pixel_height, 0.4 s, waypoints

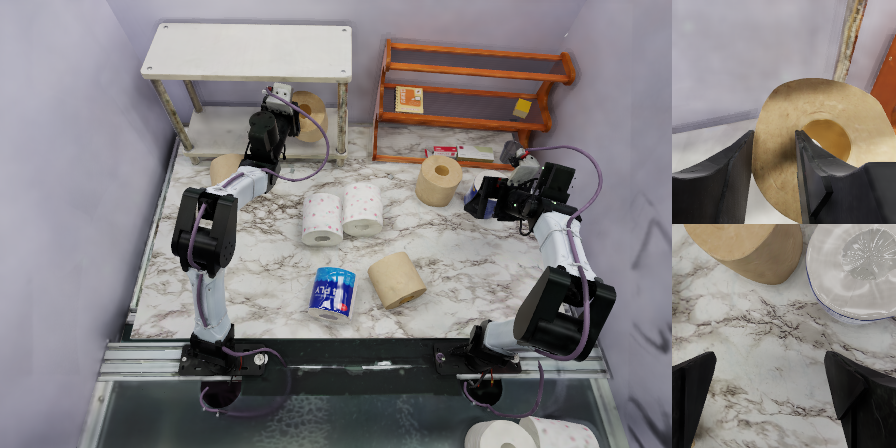R 381 817 509, -31 64 70, 94 30 14, 90. L -116 725 759, 23 -5 97, 97 2 -23, 33. Camera 958, 0 87 49, 100 0 0

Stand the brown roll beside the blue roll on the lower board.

R484206141 L293115199499501498467
